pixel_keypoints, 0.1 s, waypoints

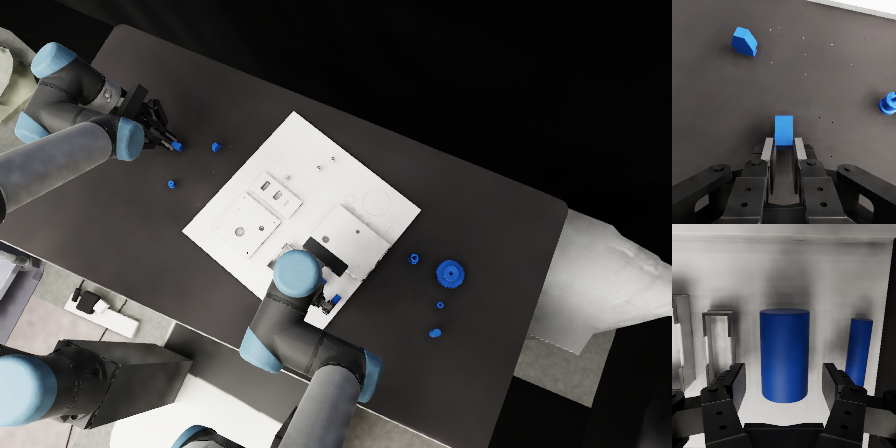R -60 146 1090, 0 25 97, 78 60 -15, 52. L -389 -191 1182, 52 41 75, -39 90 -22, 12. Camera 1130, 0 -24 -97

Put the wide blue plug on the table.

R468592500466596497478609503 L289333502328388501337366503
